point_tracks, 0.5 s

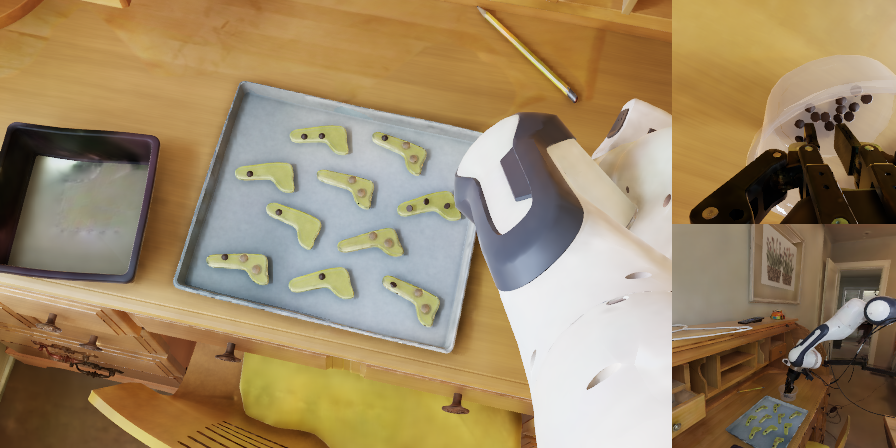R 230 -5 889, -11 9 99, -94 32 -13, 16. Camera 843, 0 -36 -93
0: (591.6, 207.7, 0.770)
1: (560.2, 214.6, 0.891)
2: (530.5, 225.0, 0.887)

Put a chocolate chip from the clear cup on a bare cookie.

0: (596.3, 201.9, 0.754)
1: (557.7, 211.8, 0.874)
2: (540.6, 217.7, 0.871)
